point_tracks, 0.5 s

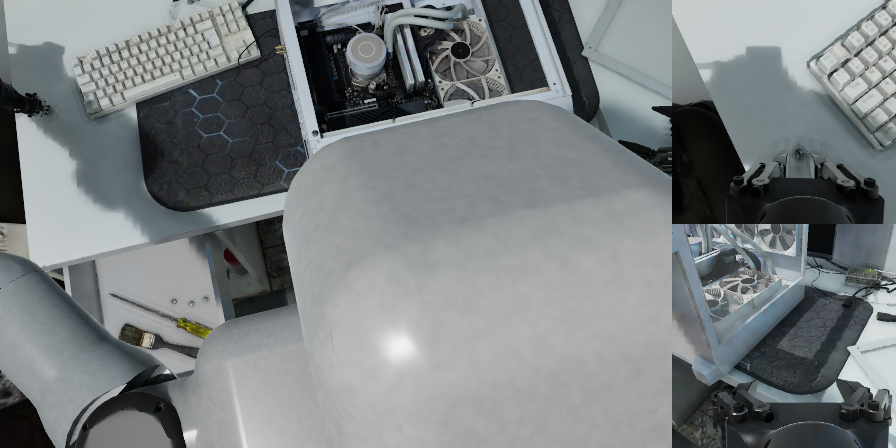R 518 -169 1000, -55 -42 72, 73 -67 16, 89. L -566 -222 1129, 4 -3 100, 96 27 -3, 26. Camera 1056, 0 -25 -97
0: (709.1, 148.7, 0.913)
1: (617.7, 146.2, 0.991)
2: (658.7, 105.2, 1.009)
10: (5.8, 97.7, 1.009)
11: (54.6, 112.3, 1.128)
12: (32.0, 106.0, 1.130)

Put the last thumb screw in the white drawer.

10: (9.4, 98.5, 1.020)
11: (51.1, 111.2, 1.139)
12: (41.4, 108.5, 1.140)
